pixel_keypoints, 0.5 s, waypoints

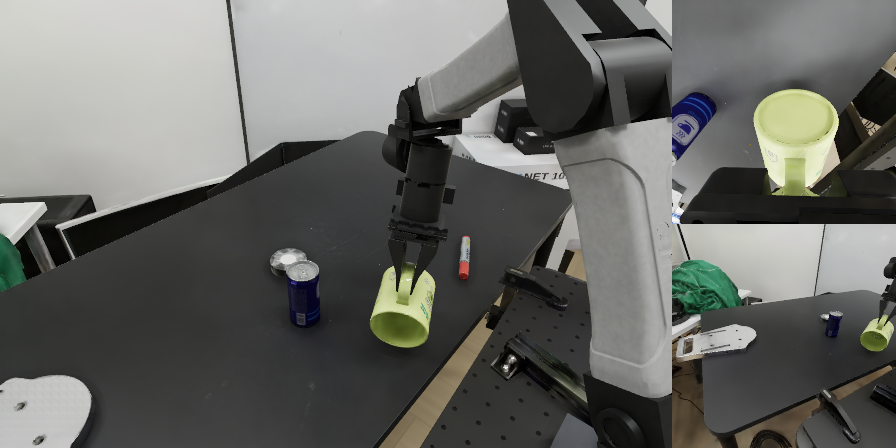R 98 86 604, -11 94 34, 96 19 -22, 15. Camera 540, 0 -83 -55

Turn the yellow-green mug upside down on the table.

R572482427558576498572581502
